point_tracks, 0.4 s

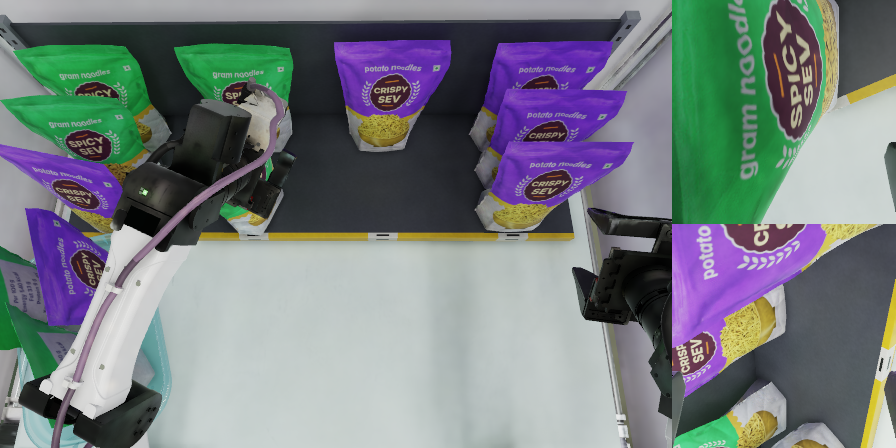R 339 28 592, 22 -43 87, 1 90 44, 84. L -144 -75 694, 12 -35 93, 89 46 6, 86. Camera 902, -1 -32 -95
0: (624.1, 297.5, 0.487)
1: (603.4, 209.1, 0.569)
2: (584.4, 278.9, 0.615)
10: (213.2, 198.1, 0.583)
11: (273.1, 191.0, 0.697)
12: (211.4, 159.3, 0.691)

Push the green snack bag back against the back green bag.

0: (624.0, 297.7, 0.487)
1: (603.4, 208.9, 0.569)
2: (584.2, 279.5, 0.615)
10: (215.9, 197.6, 0.582)
11: (263.3, 184.5, 0.696)
12: (225.2, 165.1, 0.692)
